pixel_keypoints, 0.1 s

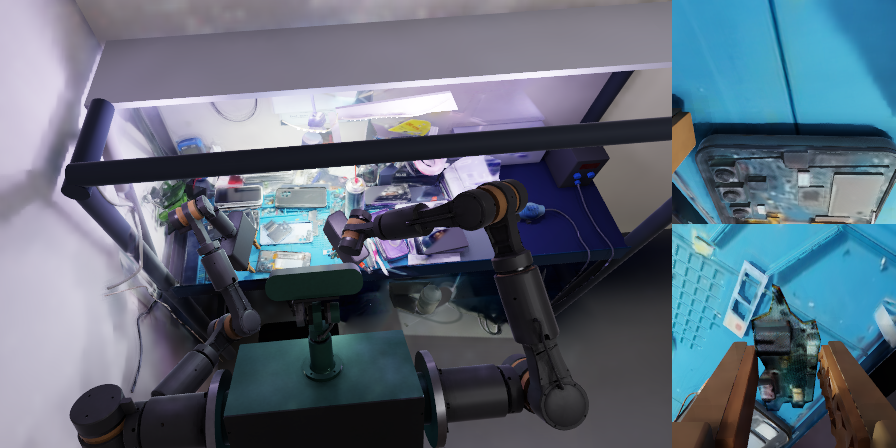R 4 81 1188, -19 35 92, 54 82 -20, 18. L -245 102 1236, 28 53 80, 10 -84 53, 72. Camera 1111, -2 -53 -85

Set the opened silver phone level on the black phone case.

R510521500499534500504547501 L401521500423531500417571500
